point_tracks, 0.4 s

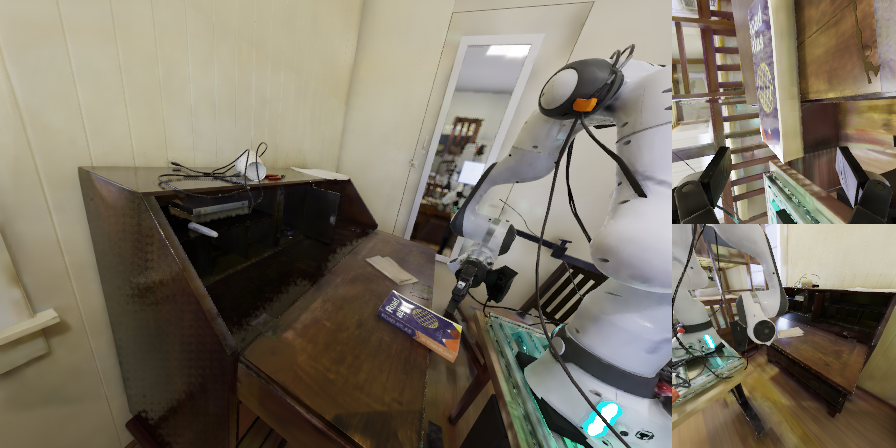R 330 227 603, -70 48 -53, 10 80 59, 85. Camera 385, 17 -93 -32
0: (467.8, 277.8, 0.666)
1: (456.2, 292.4, 0.572)
2: (448.0, 313.7, 0.634)

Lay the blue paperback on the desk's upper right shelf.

0: (467.5, 285.1, 0.660)
1: (455.4, 301.4, 0.567)
2: (448.2, 322.1, 0.628)
